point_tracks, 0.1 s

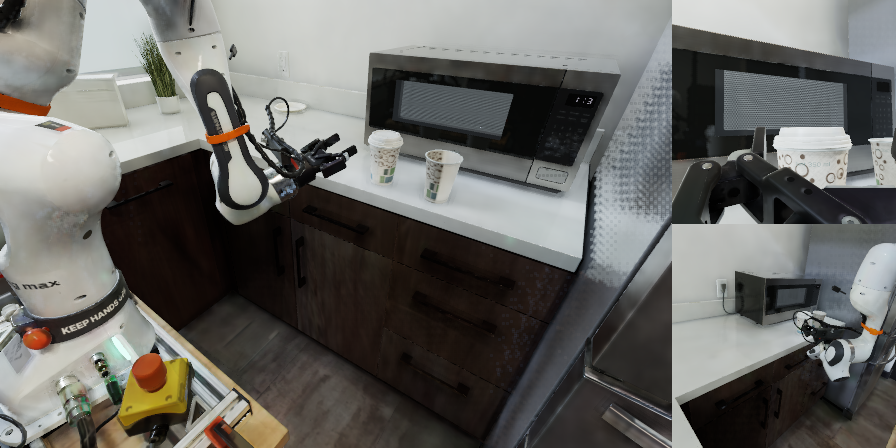R 29 -205 821, 84 -53 14, 44 50 -74, 87. Camera 405, 2 -84 -55
0: (306.7, 166.4, 0.804)
1: (338.0, 135.6, 0.861)
2: (358.0, 149.3, 0.781)

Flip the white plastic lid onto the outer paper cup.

0: (303.9, 166.2, 0.799)
1: (335.9, 135.3, 0.854)
2: (355.7, 149.3, 0.774)
